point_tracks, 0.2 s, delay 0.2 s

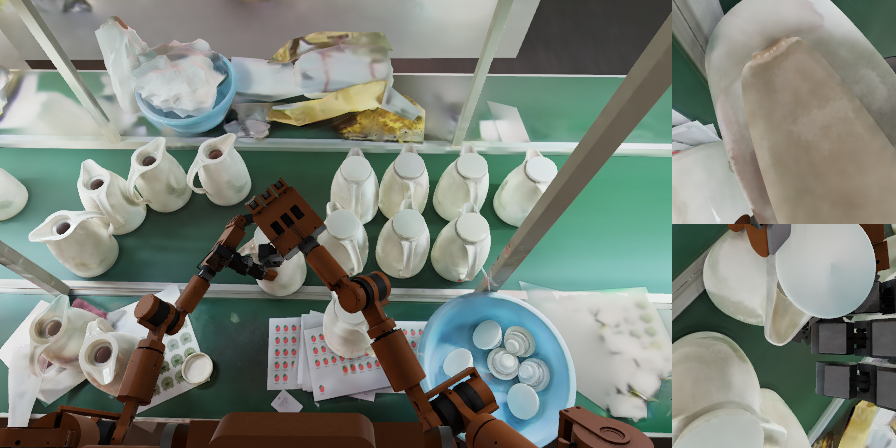R -146 43 1160, 11 51 85, -24 85 -48, 47, tips -129 -47 137, -166 -117 119, -121 -131 129, -99 -157 116. L -167 100 1245, 76 63 14, 15 -38 91, 89, tips -127 32 146, -188 154 114, -162 182 115, -131 203 105. Camera 1271, -2 -47 -88
0: (267.1, 215.9, 1.058)
1: (282.1, 229.7, 1.176)
2: (274.3, 252.6, 1.144)
3: (-0.129, -0.047, 0.137)
4: (-0.166, -0.117, 0.119)
5: (-0.121, -0.131, 0.129)
6: (-0.099, -0.157, 0.116)
10: (239.3, 233.0, 1.229)
11: (279.6, 252.1, 1.295)
12: (268.7, 270.3, 1.196)
13: (-0.127, 0.032, 0.146)
14: (-0.188, 0.154, 0.114)
15: (-0.162, 0.182, 0.115)
16: (-0.131, 0.203, 0.105)

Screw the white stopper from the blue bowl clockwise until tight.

0: (265.3, 212.9, 1.060)
1: (283.6, 223.3, 1.186)
2: (274.3, 259.6, 1.126)
3: (-0.130, -0.041, 0.141)
4: (-0.192, -0.140, 0.128)
5: (-0.170, -0.171, 0.124)
6: (-0.145, -0.197, 0.111)
10: (239.7, 234.0, 1.230)
11: (280.1, 253.2, 1.294)
12: (269.2, 271.0, 1.196)
13: (-0.127, 0.032, 0.147)
14: (-0.189, 0.154, 0.115)
